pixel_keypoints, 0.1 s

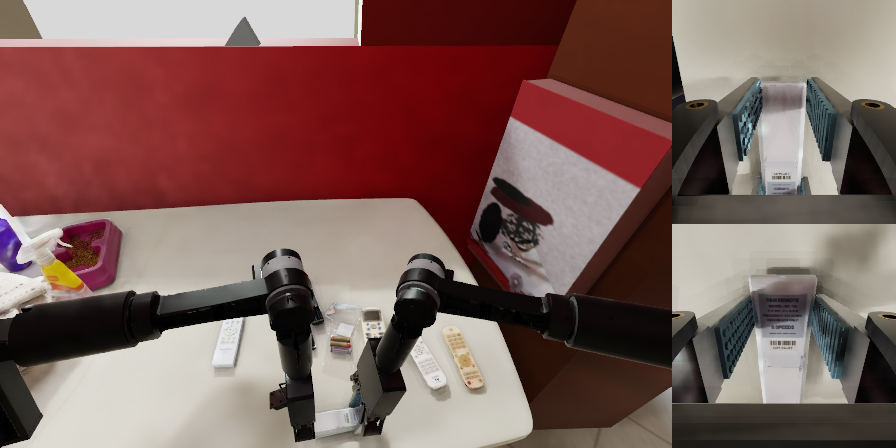R 45 387 647, -19 78 60, 17 62 -76, 39. L -63 382 622, -2 77 63, -17 -63 76, 31. Base. Camera 730, 0 -77 -64

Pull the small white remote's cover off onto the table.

R537743500521777477523793523 L465753502467769505469817498 B500500500
